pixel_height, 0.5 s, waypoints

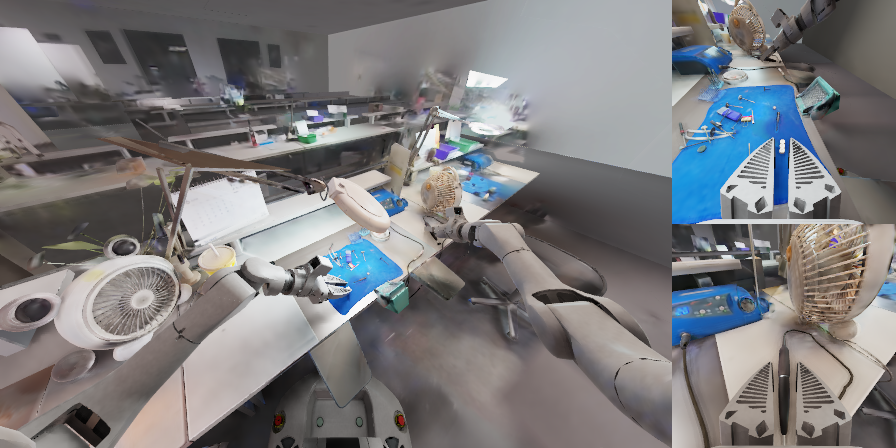R 475 595 711, -2 61 79, 100 0 3, 43. L 38 590 377, 69 64 34, 44 0 -90, 25. Base. Camera 611, 1 63 78, 100 -1 0

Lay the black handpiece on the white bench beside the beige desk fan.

R433227034500500500501 L343284039501499501502
